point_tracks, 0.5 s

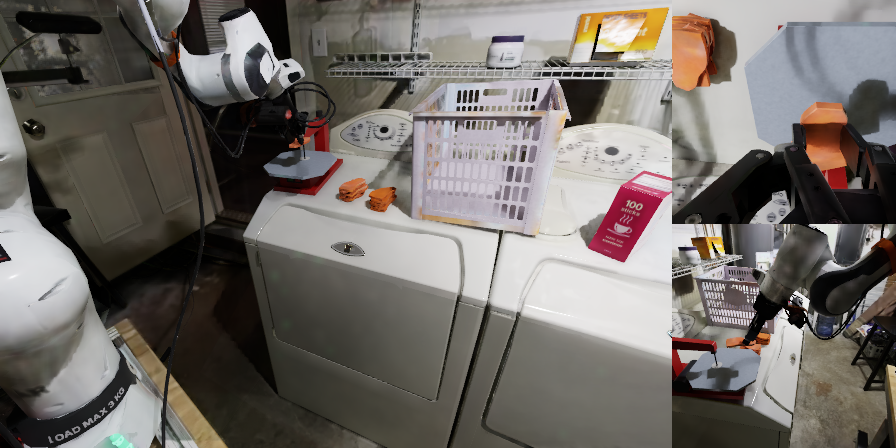R -115 -238 924, 25 50 83, -93 -10 35, 32. Camera 449, -4 -85 -52
0: (278.4, 105.5, 0.825)
1: (303.6, 139.8, 0.915)
2: (287.1, 139.6, 0.934)

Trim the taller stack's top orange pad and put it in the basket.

0: (325.4, 47.7, 0.702)
1: (341.3, 93.2, 0.802)
2: (333.4, 95.7, 0.803)
